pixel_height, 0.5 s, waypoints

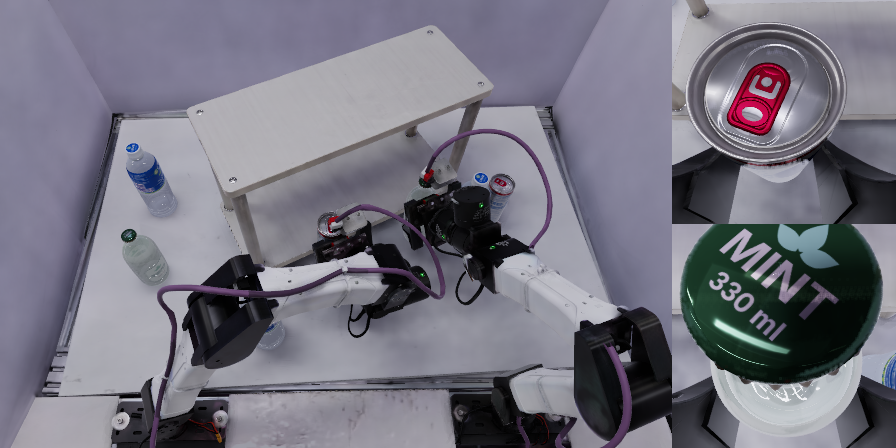R 170 814 521, -40 50 77, 89 1 46, 61. L -5 800 448, -44 30 85, 89 1 46, 53. Camera 942, 0 85 53, 100 0 0

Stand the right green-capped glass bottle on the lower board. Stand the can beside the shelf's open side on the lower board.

R419212144509500503459 L332247143501500499460
